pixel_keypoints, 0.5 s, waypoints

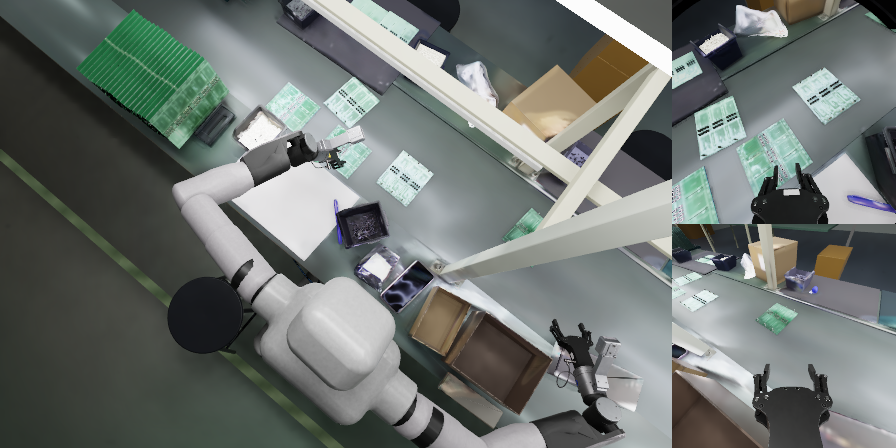R 682 300 1200, 9 -67 74, 99 15 1, 70. L 15 -226 1381, 42 -6 90, 32 94 -8, 32. Camera 1377, 1 -20 -98

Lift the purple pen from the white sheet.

L482410492497438493503412488
